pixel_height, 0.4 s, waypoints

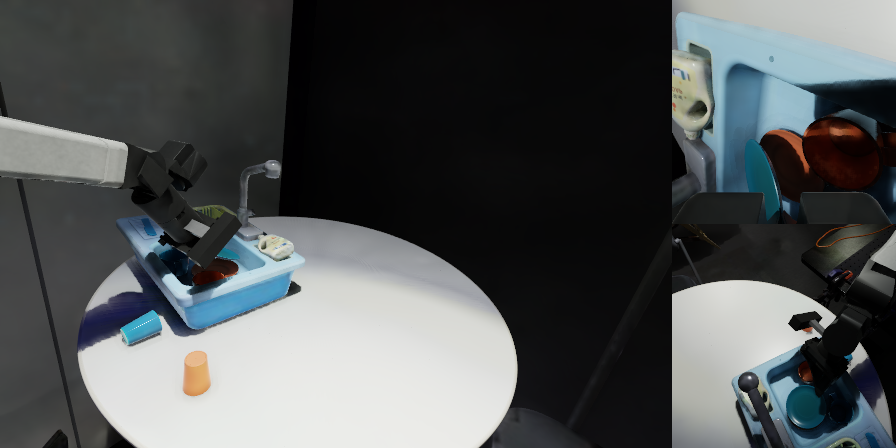R -236 318 596, 31 80 52, -44 60 -67, 1. Camera 431, 5 36 93, 99 -13 0

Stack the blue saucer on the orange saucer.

R198251105497499501499
